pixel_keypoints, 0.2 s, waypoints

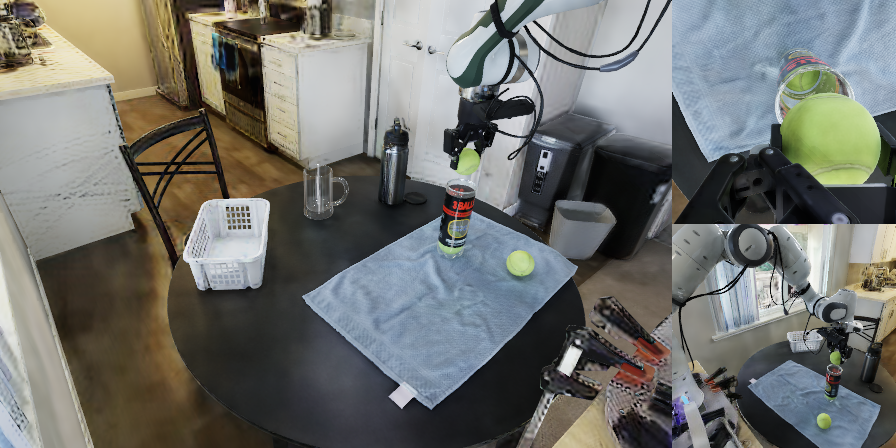R 322 -151 1082, -1 84 54, -90 23 -36, 65. Camera 744, 1 -84 -55

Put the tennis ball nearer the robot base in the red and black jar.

R636342500635409493621414507
